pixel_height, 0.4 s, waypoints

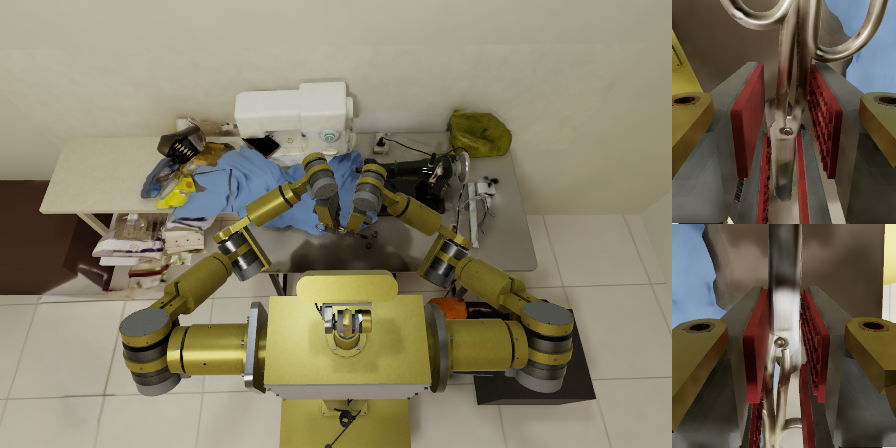R 29 1210 603, -16 99 3, -22 -1 -98, 16. L -16 1206 615, 14 99 -2, 23 -1 97, 21. Camera 1335, -1 89 46, 100 1 0

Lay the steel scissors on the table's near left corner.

R349231125500500500526 L336227129500500500479
